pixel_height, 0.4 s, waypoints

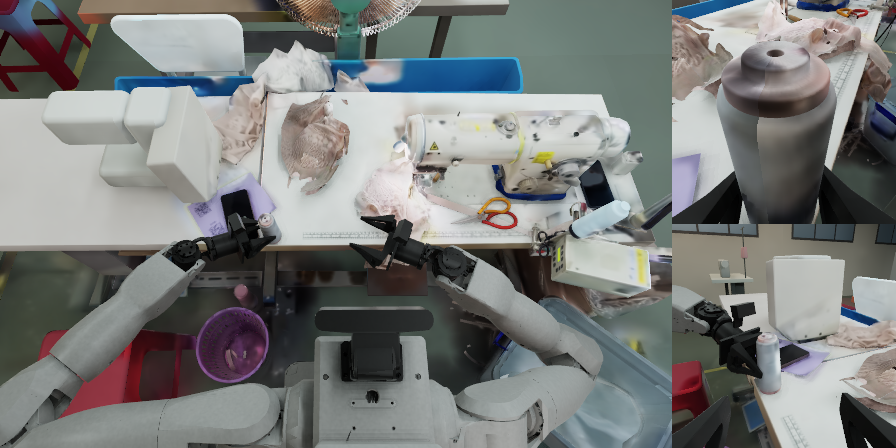R 44 835 368, -93 -4 37, 37 -1 93, 66. L -190 956 426, 86 27 43, 44 1 -90, 45. Camera 1002, -1 91 42, 100 1 0

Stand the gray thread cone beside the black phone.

R360233164500500501501 L267232045499500502486
